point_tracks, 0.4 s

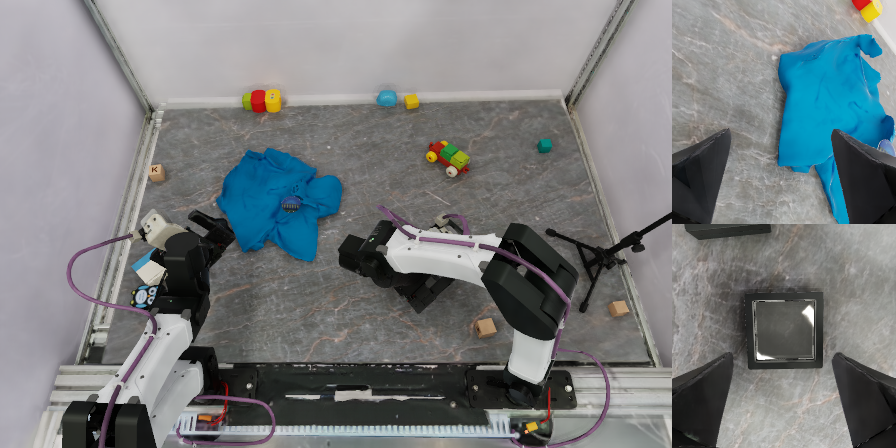R 165 116 962, 54 5 84, 58 70 -42, 85. L -271 23 973, -24 -58 78, 71 -65 -26, 85. Camera 945, -4 -50 -87
0: (389.6, 282.9, 0.862)
1: (399.0, 261.3, 0.984)
2: (432.0, 299.3, 0.940)
10: (208.7, 272.7, 0.879)
11: (223.5, 218.8, 0.959)
12: (191.4, 251.1, 0.986)

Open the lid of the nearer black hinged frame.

0: (389.1, 285.4, 0.873)
1: (398.5, 264.5, 0.996)
2: (431.5, 301.6, 0.950)
10: (208.7, 272.7, 0.879)
11: (223.5, 218.8, 0.959)
12: (191.4, 251.0, 0.986)
